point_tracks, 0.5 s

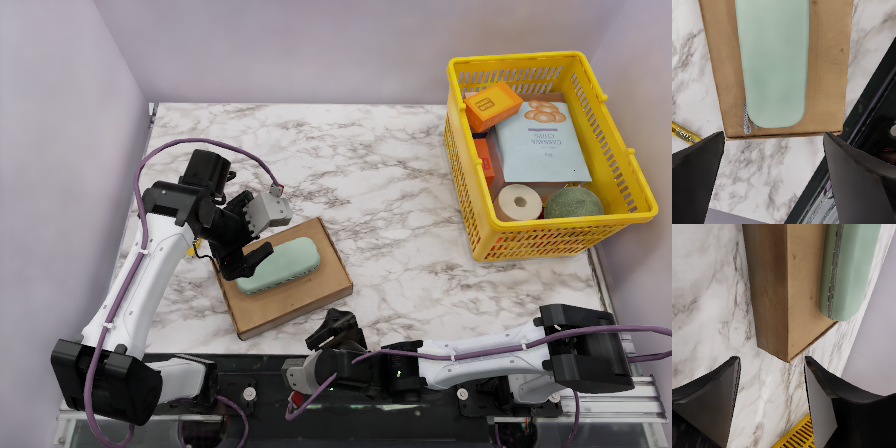R -6 197 888, -54 -20 82, -25 -89 -38, 49. L -173 55 867, 43 28 86, 37 81 -45, 80. Camera 983, 0 -48 -88
0: (370.6, 351.9, 0.790)
1: (337.6, 339.8, 0.901)
2: (328.6, 311.1, 0.874)
10: (201.8, 236.6, 0.764)
11: (252.7, 275.4, 0.845)
12: (237.8, 231.3, 0.890)

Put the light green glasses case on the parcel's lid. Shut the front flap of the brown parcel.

done
